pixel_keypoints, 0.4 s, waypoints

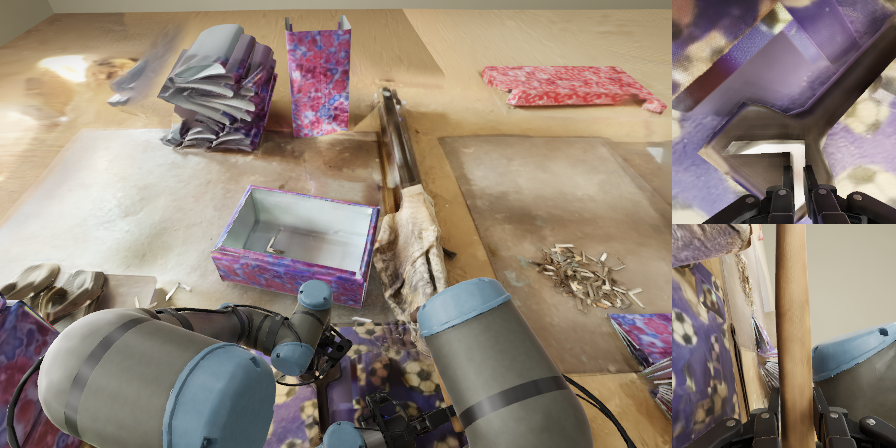R 261 416 783, 93 -27 24, 6 -55 -83, 28. L -60 393 954, -5 79 61, -61 46 -65, 11. Camera 1005, 0 -68 -73

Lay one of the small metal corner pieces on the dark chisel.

R569810500614778486618776515 L478678503475721506480713499
